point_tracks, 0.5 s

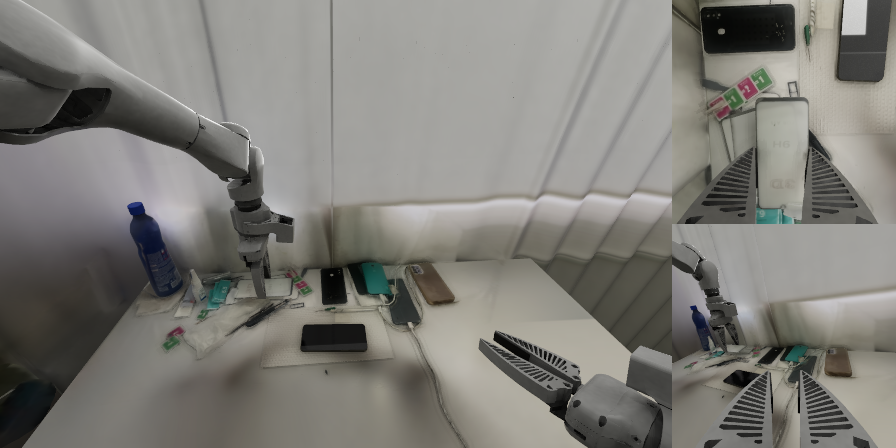R 269 202 456, -50 -21 84, 87 -10 49, 35. L -193 162 730, 0 85 53, 4 53 -85, 65. Base. Camera 588, 0 -85 -52
0: (587.1, 397.2, 0.355)
1: (486.1, 349.5, 0.442)
2: (504.9, 339.1, 0.469)
10: (257.8, 248.5, 0.667)
11: (261.3, 296.1, 0.694)
12: (267.1, 273.5, 0.767)
base: (0.000, 0.000, 0.000)

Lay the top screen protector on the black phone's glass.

0: (587.1, 397.1, 0.355)
1: (485.9, 349.6, 0.442)
2: (505.0, 339.1, 0.469)
10: (277.1, 256.7, 0.634)
11: (279.9, 305.7, 0.663)
12: (284.5, 281.9, 0.733)
